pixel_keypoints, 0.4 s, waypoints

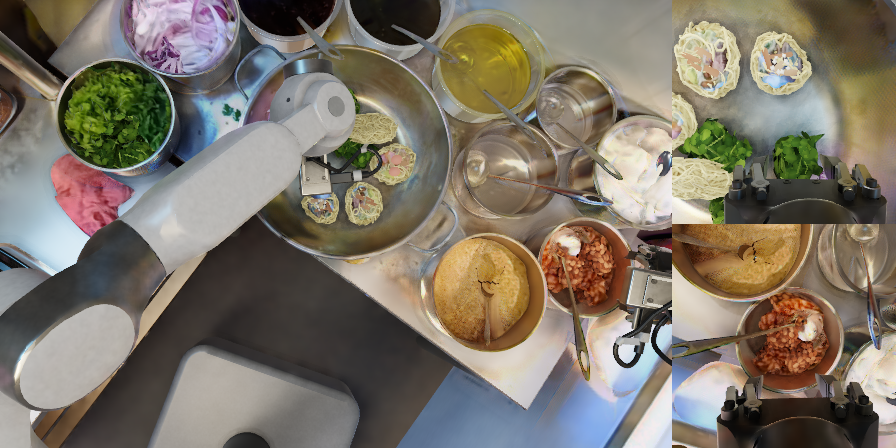R 414 79 809, 8 -1 100, 16 -99 -2, 59. L -51 -129 942, -9 -1 100, -99 10 -9, 57. Camera 949, 8 -9 -99

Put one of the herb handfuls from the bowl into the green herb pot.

R828598500782625500791540500 L472370503446389503494383503
